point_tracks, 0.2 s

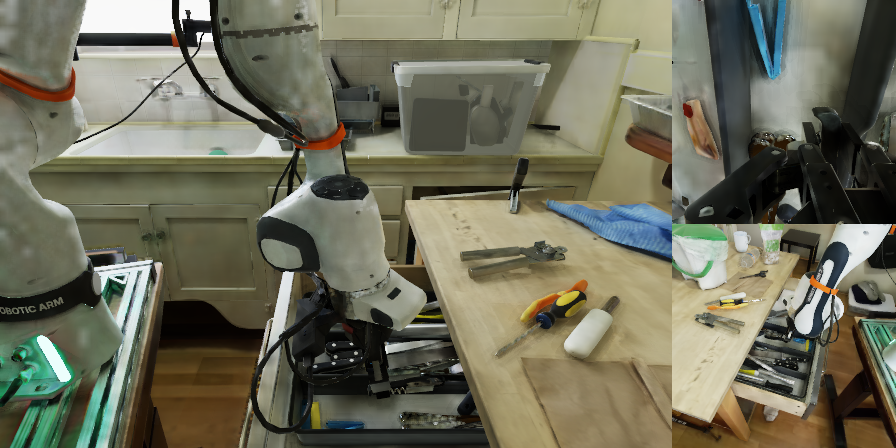R 71 255 632, 20 88 44, -4 -44 90, 23. Camera 382, 1 -89 -45
0: (368.4, 326.6, 0.580)
1: (383.0, 395.6, 0.613)
2: (379.1, 373.8, 0.652)

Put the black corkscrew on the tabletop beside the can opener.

0: (334.5, 270.6, 0.540)
1: (350.8, 341.2, 0.585)
2: (349.9, 331.8, 0.603)
